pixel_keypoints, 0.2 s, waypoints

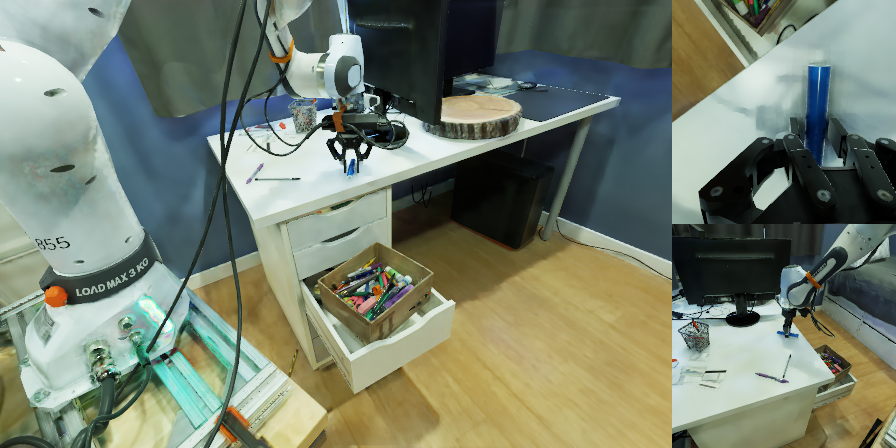R 47 -165 974, 8 83 55, -99 -1 16, 35. Camera 432, -9 -82 -57

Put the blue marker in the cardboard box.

R514359503519418507513418501
